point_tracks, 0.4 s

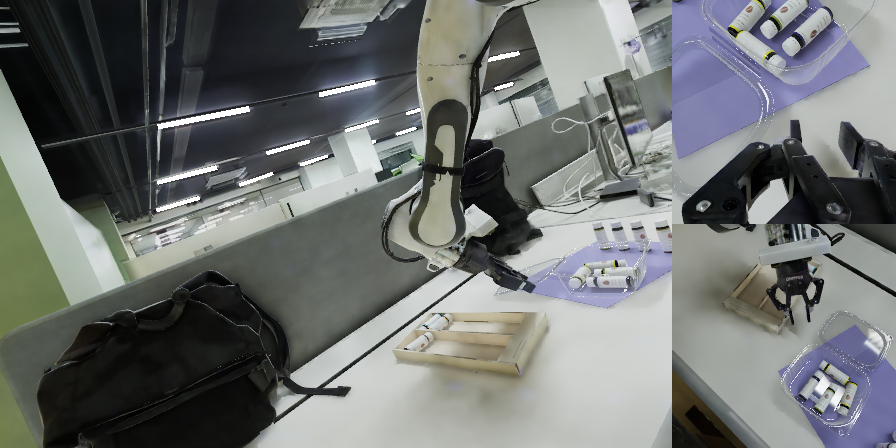R 419 130 737, 90 43 1, -12 28 -95, 33. Camera 391, -38 -93 -6
0: (476.0, 259.5, 0.736)
1: (519.9, 277.4, 0.762)
2: (529.8, 288.0, 0.711)

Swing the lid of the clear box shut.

0: (478.2, 280.6, 0.752)
1: (520.7, 293.3, 0.783)
2: (534.5, 299.5, 0.730)
